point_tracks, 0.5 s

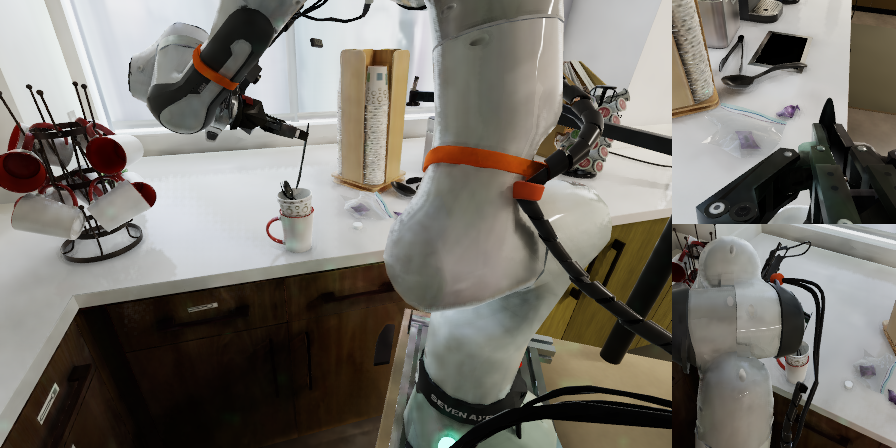R -80 -208 798, 81 16 56, 46 40 -79, 10. Camera 802, 0 -88 -48
0: (252.5, 117.4, 0.731)
1: (299.1, 133.5, 0.810)
2: (304.1, 136.0, 0.786)

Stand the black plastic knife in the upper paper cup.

0: (251.0, 157.8, 0.767)
1: (296.7, 168.5, 0.842)
2: (299.9, 171.1, 0.826)
